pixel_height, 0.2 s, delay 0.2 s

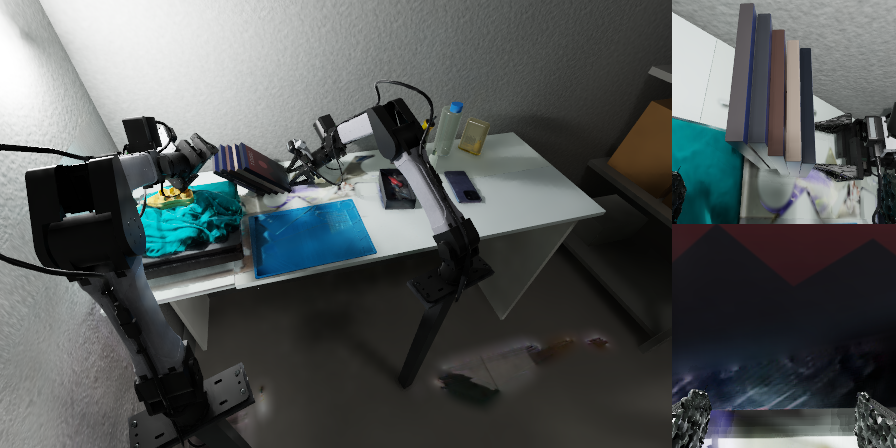R -146 647 846, -84 49 -22, -25 0 97, 70. L -341 484 696, 23 49 84, 70 -69 21, 94. Camera 669, 0 72 70, 100 0 0

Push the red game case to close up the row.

R291178018499500499501 L209164170500502496500
